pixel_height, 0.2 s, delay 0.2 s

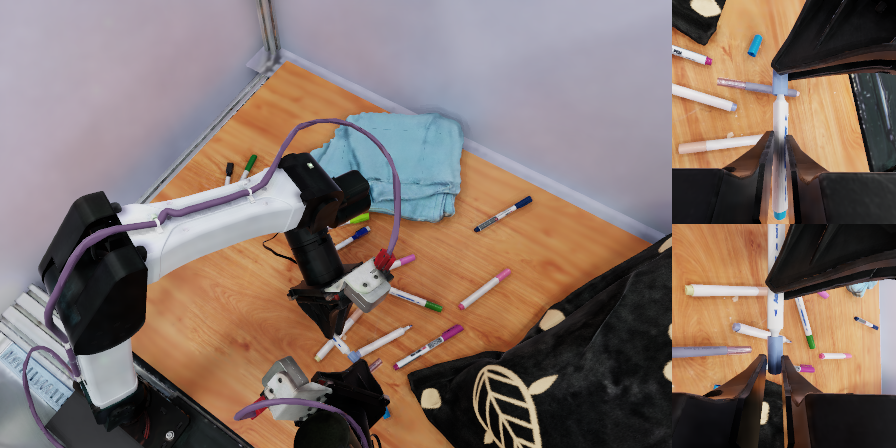R 24 644 79, -12 55 83, 54 -66 52, 11. L -7 643 132, 37 56 -74, -69 -37 -62, 12. Camera 772, -1 90 43, 100 1 0

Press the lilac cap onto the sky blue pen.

R340357149509495510489 L345341148492500487488
